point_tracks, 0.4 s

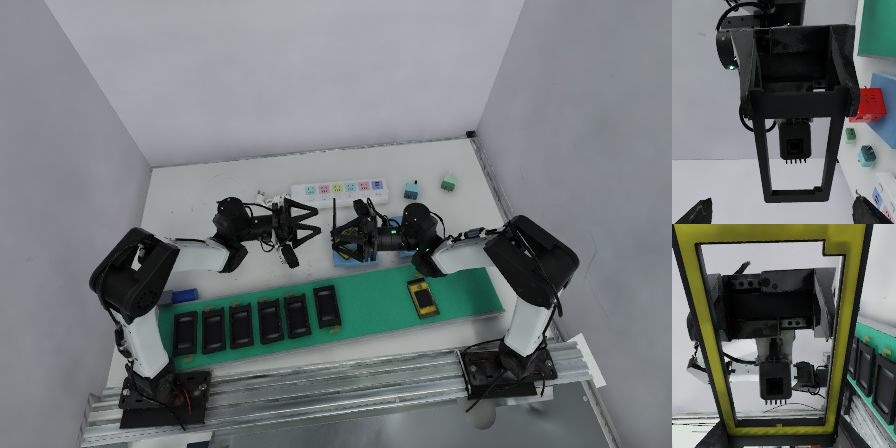R 4 38 875, -100 3 3, 4 56 83, 57. L -53 -6 892, 99 -12 1, 5 52 85, 82. Camera 967, -3 -54 -84
0: (389.8, 238.8, 0.871)
1: (337.0, 231.4, 0.843)
2: (338.4, 248.8, 0.906)
10: (262.9, 227.4, 0.890)
11: (315.7, 232.4, 0.935)
12: (311.3, 209.4, 0.848)

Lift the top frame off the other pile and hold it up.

0: (389.9, 238.8, 0.871)
1: (337.3, 233.2, 0.849)
2: (338.3, 247.2, 0.900)
10: (267.0, 227.8, 0.899)
11: (318.9, 233.0, 0.946)
12: (315.4, 209.1, 0.860)
